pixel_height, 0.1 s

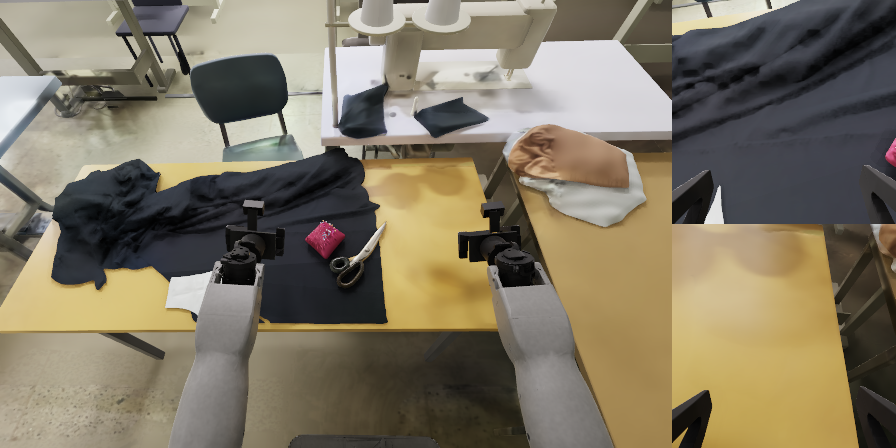R 345 716 442, 9 61 79, 99 -15 1, 89. L -210 707 452, -3 60 80, 99 11 -4, 89. Base. Head 0 58. Camera 834, -2 83 55, 100 3 0

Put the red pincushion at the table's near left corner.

R481234117 L261231127500500500500 B510496500
